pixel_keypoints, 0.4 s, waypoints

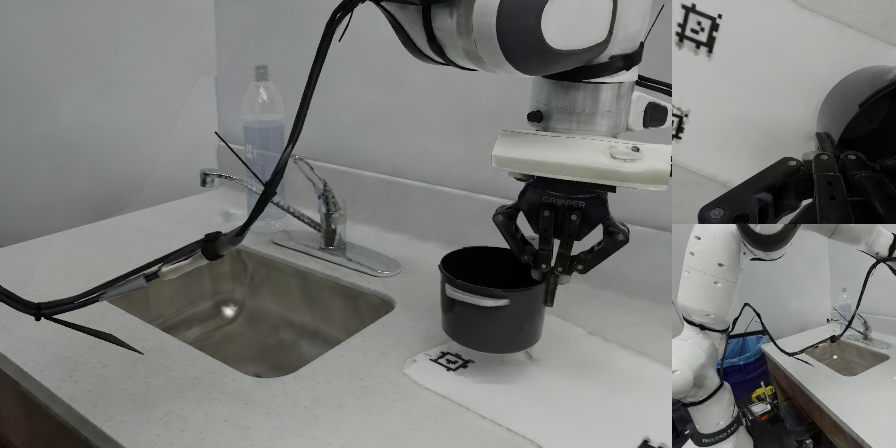R 215 70 624, -3 93 36, -91 -17 37, 3. Camera 530, 0 -94 -33

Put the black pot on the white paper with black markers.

R798464493785635493766631487
